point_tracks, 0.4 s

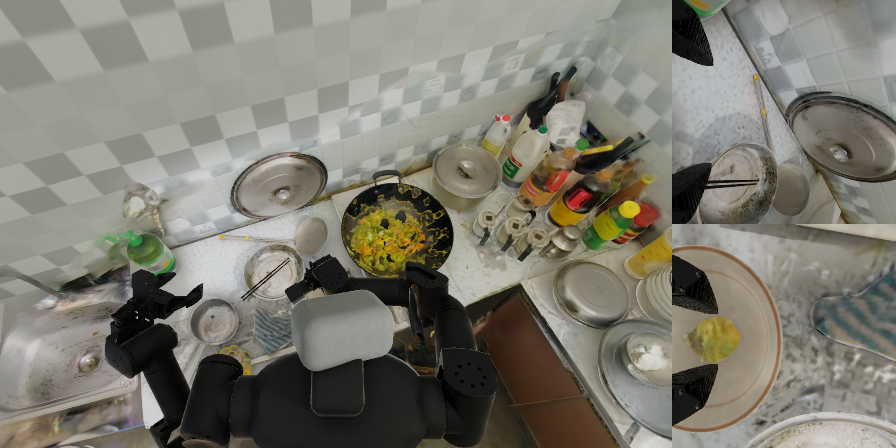R -29 242 1305, 4 43 90, -54 -75 38, 51. L -446 165 1124, 30 -37 88, 93 31 -19, 92. Camera 1290, 0 -50 -87
0: (325.7, 282.3, 1.197)
1: (333.3, 300.1, 1.292)
2: (322.7, 283.6, 1.319)
10: (162.9, 299.3, 1.018)
11: (206.6, 283.9, 1.113)
12: (175.1, 271.7, 1.134)

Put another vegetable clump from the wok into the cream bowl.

0: (325.4, 278.0, 1.159)
1: (333.4, 296.7, 1.254)
2: (322.4, 279.7, 1.281)
